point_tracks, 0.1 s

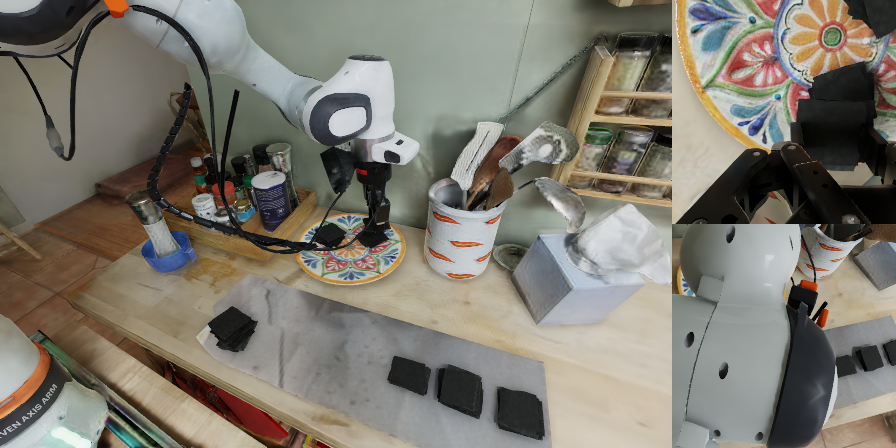R 93 -6 757, 11 80 59, -17 -57 80, 45. Camera 524, -7 -81 -58
0: (374.0, 175.2, 0.686)
1: (380.2, 229.7, 0.731)
2: (372.6, 213.7, 0.783)

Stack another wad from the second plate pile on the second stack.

0: (390.8, 179.3, 0.620)
1: (391.8, 238.0, 0.668)
2: (388.0, 222.6, 0.712)
